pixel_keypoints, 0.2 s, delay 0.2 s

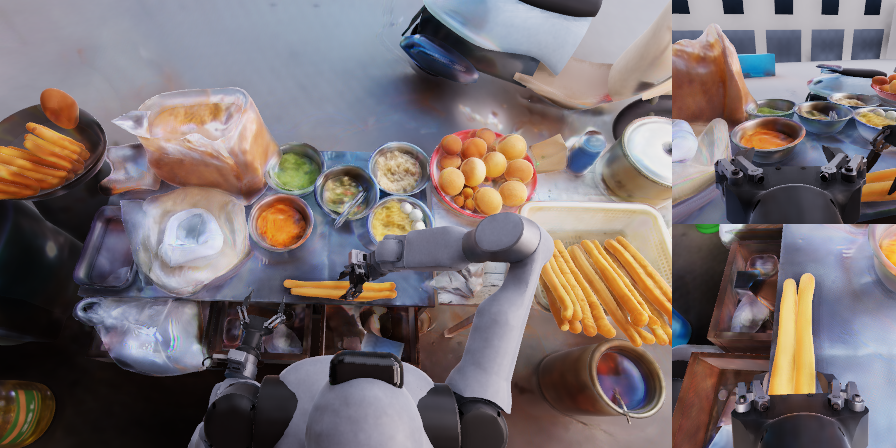R 13 211 1262, -49 44 75, -4 -87 49, 65. L -194 200 1109, 19 -75 63, 98 18 -9, 90. Camera 1264, 0 -44 -90

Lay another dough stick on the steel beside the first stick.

R524571467504608471503574468 L420661500451609500415598500
